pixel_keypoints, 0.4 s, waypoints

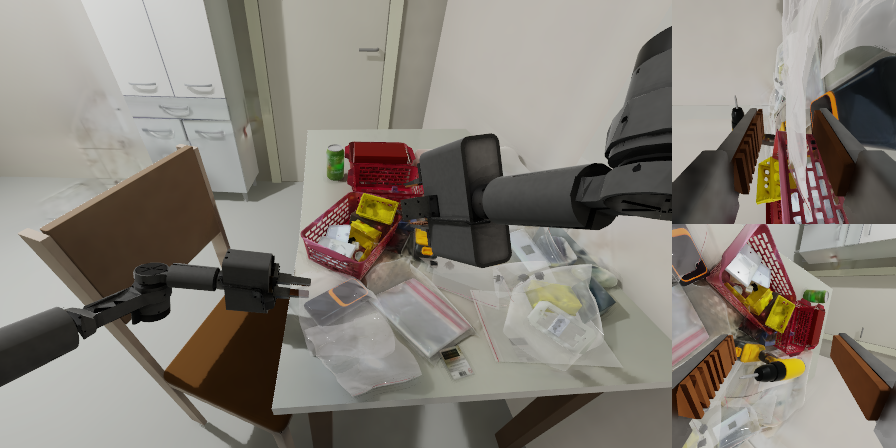R 123 -30 449, -23 -5 97, -16 -98 -8, 55. L -66 129 588, 99 12 10, -16 80 58, 28. Base. Camera 575, 0 -77 -64

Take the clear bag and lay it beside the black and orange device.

R654422502604486495595410513 L410598524468616517469598530 B500500500
